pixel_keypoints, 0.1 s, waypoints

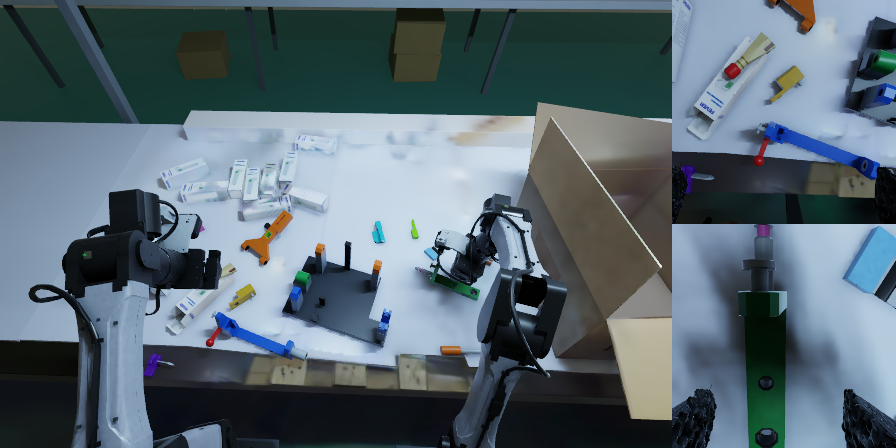R 323 117 914, -18 50 85, 44 -73 52, 64. L -270 90 650, 2 19 98, 100 1 -2, 94. Camera 872, -1 -62 -78

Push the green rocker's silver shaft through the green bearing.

R642540514614588510620554508
